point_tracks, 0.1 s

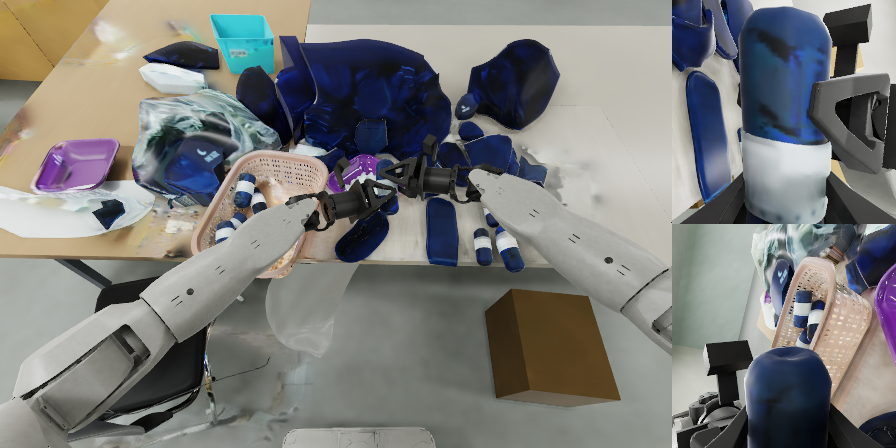R 117 -112 777, -93 -14 34, 29 31 91, 39. L 120 -65 761, 91 -21 35, 27 -33 -90, 39. Base. Head 0 57. Camera 799, -1 -54 -84
0: (439.0, 181.0, 0.736)
1: (383.9, 170.7, 0.750)
2: (387.7, 181.7, 0.803)
10: (340.8, 205.7, 0.720)
11: (393.7, 190.1, 0.735)
12: (383.1, 200.7, 0.788)
base: (0.000, 0.000, 0.000)
head: (0.000, 1.000)

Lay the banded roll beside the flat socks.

0: (439.1, 180.8, 0.736)
1: (384.4, 171.9, 0.756)
2: (387.4, 180.2, 0.797)
10: (340.8, 205.6, 0.719)
11: (395.2, 188.6, 0.728)
12: (381.9, 201.7, 0.795)
head: (0.000, 0.999)
